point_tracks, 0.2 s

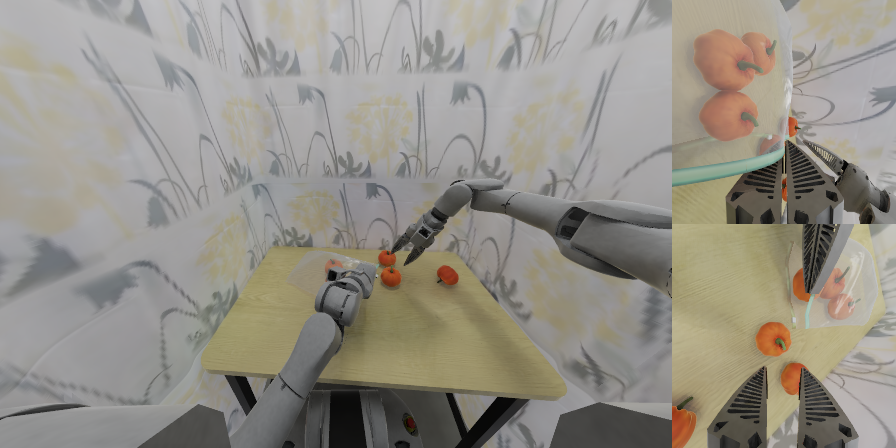R 268 139 790, -33 70 64, -72 -62 31, 58. L 136 175 704, 40 3 92, 20 -98 -6, 3. Base. Camera 593, -1 -89 -46
0: (416.9, 238.6, 0.713)
1: (407.5, 263.4, 0.778)
2: (392.2, 250.9, 0.802)
10: (363.8, 278.3, 0.594)
11: (372.9, 267.7, 0.703)
12: (371.6, 273.7, 0.705)
base: (0.000, 0.000, 0.000)

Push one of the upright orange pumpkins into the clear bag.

0: (417.2, 240.4, 0.714)
1: (408.2, 265.3, 0.777)
2: (392.6, 252.8, 0.802)
10: (363.3, 276.3, 0.591)
11: (372.7, 266.3, 0.700)
12: (371.7, 271.5, 0.701)
